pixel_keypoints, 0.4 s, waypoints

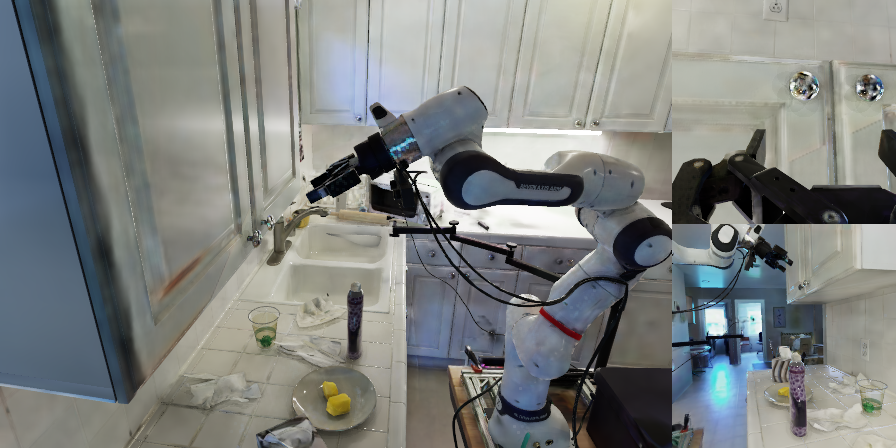R -50 -61 799, -87 45 21, -4 37 -93, 80. Camera 820, 0 -93 -37

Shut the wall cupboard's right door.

done
